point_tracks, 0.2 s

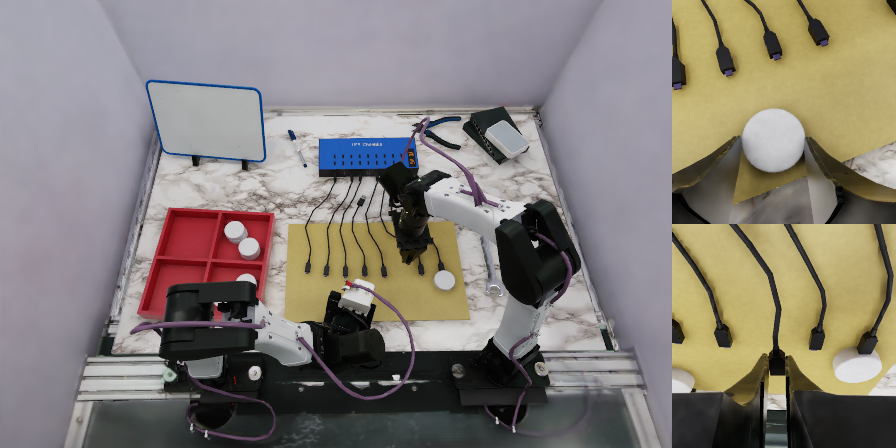R 168 70 994, 0 41 91, 99 -10 5, 12. L 41 185 960, 29 -55 78, 95 29 -15, 48. Camera 962, 0 -49 -87
0: (416.2, 233.8, 0.885)
1: (400.7, 254.4, 0.993)
2: (414.0, 253.0, 0.995)
10: (339.0, 346.2, 0.867)
11: (368.2, 309.8, 0.955)
12: (339.7, 300.4, 0.965)

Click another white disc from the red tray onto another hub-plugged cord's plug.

0: (413.2, 242.5, 0.921)
1: (401.4, 262.0, 1.029)
2: (409.5, 261.1, 1.030)
10: (359.0, 335.1, 0.861)
11: (384.5, 299.5, 0.951)
12: (360.9, 291.3, 0.959)
